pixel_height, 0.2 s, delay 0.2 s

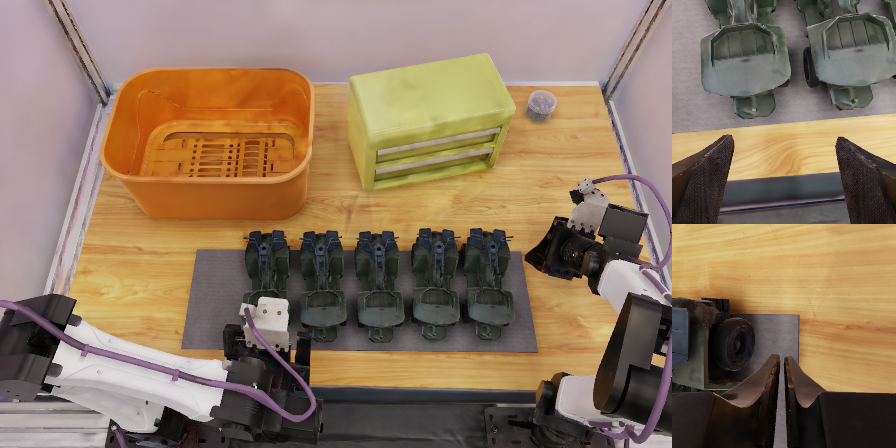R 350 919 477, -29 68 68, 92 40 -1, 2. L -107 867 290, 9 51 86, 99 0 -11, 74. Camera 969, -1 86 51, 100 1 0

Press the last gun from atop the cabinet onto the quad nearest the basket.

R562236125499493501541 L276347102500500500501
